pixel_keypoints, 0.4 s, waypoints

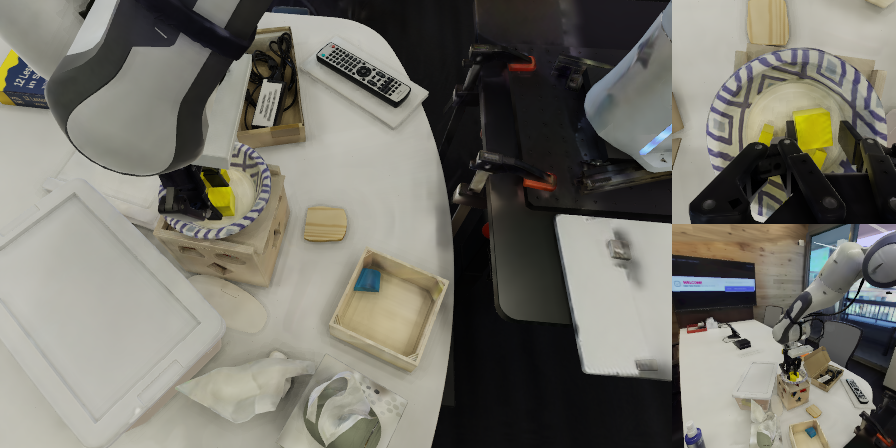R -159 -33 596, 21 45 87, -8 89 -45, 43. Camera 679, -1 -45 -90

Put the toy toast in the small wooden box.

R349329420402377451388476421
